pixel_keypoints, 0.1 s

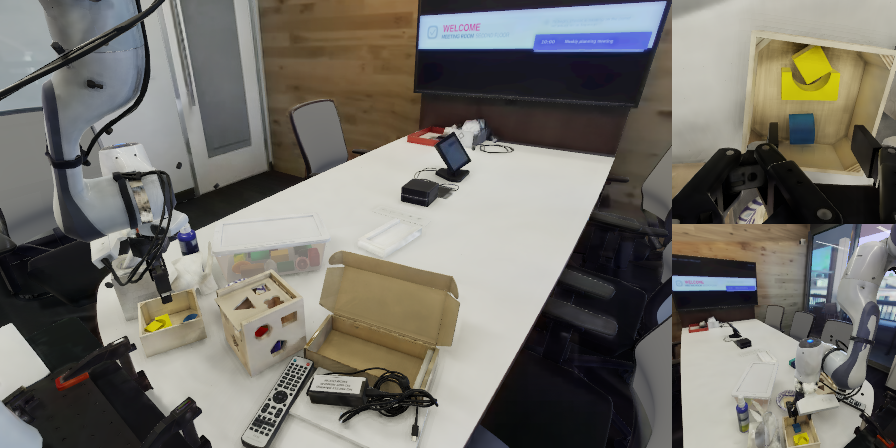R -394 157 855, 2 89 46, -54 -38 75, 58. Camera 636, -2 -89 -45

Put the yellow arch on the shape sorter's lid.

R313552522329634514321603525
